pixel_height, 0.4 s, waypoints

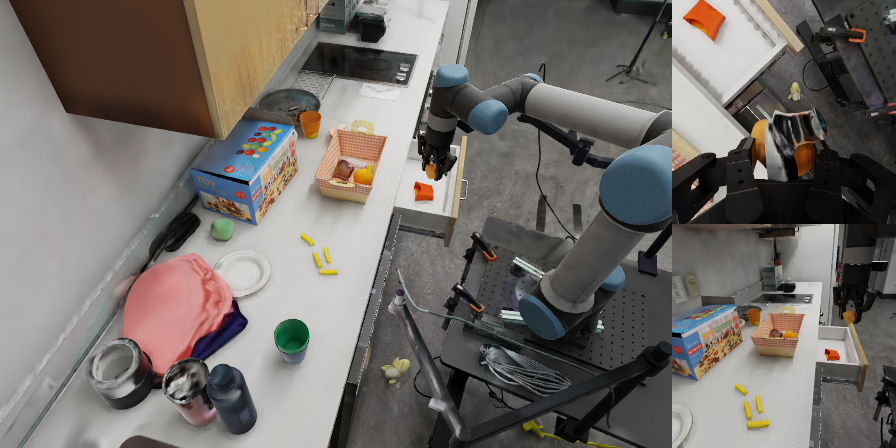R 270 811 958, 0 100 0, 53 0 -85, 42. Camera 1188, 0 73 68, 100 0 0

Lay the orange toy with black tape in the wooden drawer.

R421183224500487500460
